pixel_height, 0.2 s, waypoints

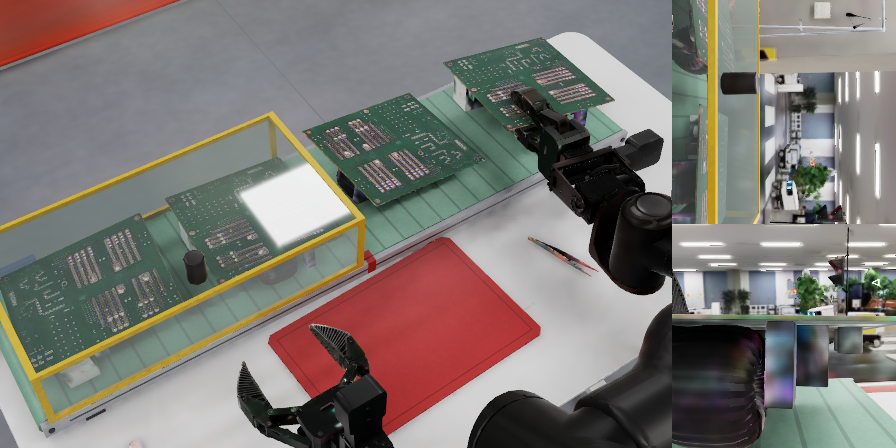R 278 1010 1114, -37 16 92, 6 99 -14, 24. L -81 979 658, -56 0 83, 83 2 56, 93. Camera 1128, 0 76 65, 100 0 0

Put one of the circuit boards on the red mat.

R515102120502500499476 L270336150
